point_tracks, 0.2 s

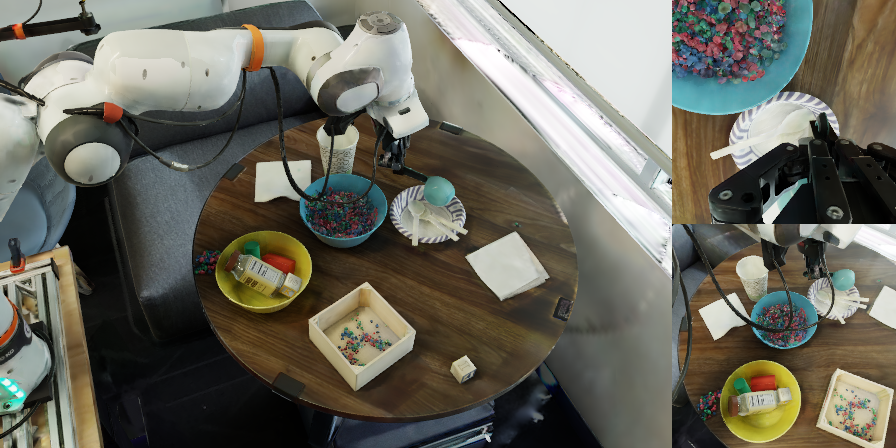R 124 -110 1251, 16 59 79, 37 -78 51, 5. Camera 1010, 0 -64 -76
0: (393.5, 124.4, 1.156)
1: (396.8, 172.7, 1.245)
2: (401.0, 163.2, 1.257)

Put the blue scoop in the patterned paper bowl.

0: (399.9, 126.0, 1.160)
1: (403.4, 174.7, 1.247)
2: (406.9, 167.5, 1.258)
